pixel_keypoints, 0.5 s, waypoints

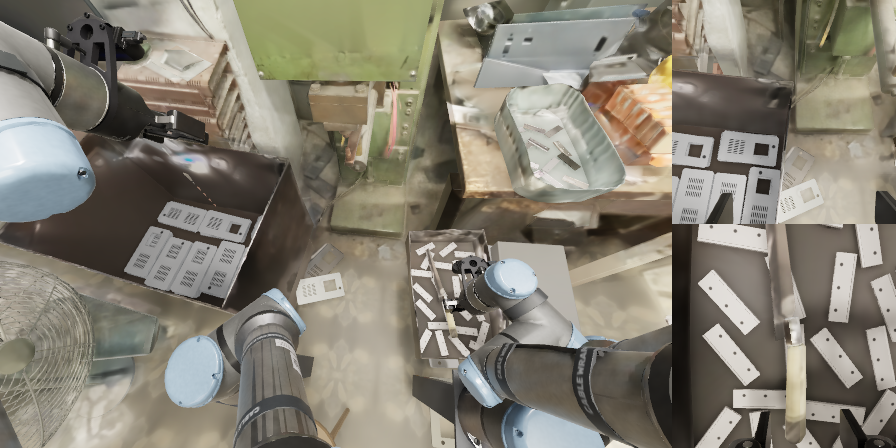R 360 246 767, 10 47 88, 99 -8 -6, 48. L -276 -156 484, 16 -3 99, 98 9 -16, 88. Camera 760, -9 -46 -88

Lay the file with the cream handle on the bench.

R623611638601629614624627614
